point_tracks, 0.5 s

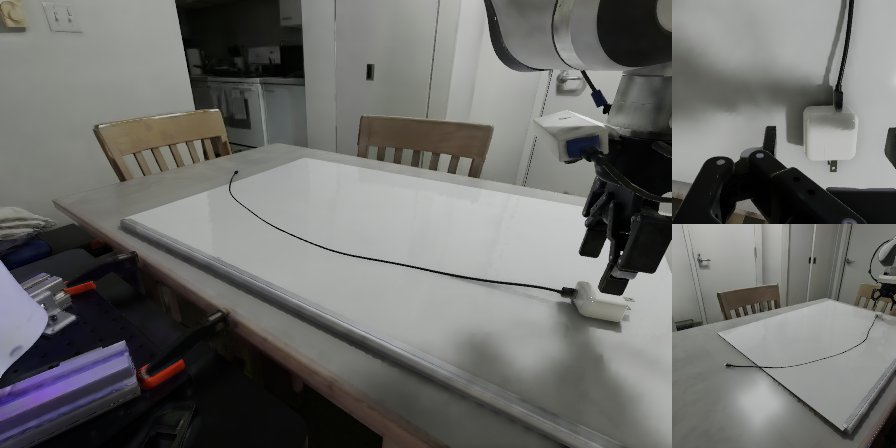R 318 57 403, -1 90 44, 35 -41 84, 79. Camera 297, -1 -90 -44
0: (638.3, 176.2, 0.351)
1: (612.0, 295.3, 0.362)
2: (586.2, 251.6, 0.445)

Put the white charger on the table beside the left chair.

0: (635.3, 218.0, 0.372)
1: (606.1, 318.2, 0.400)
2: (591.6, 289.5, 0.450)
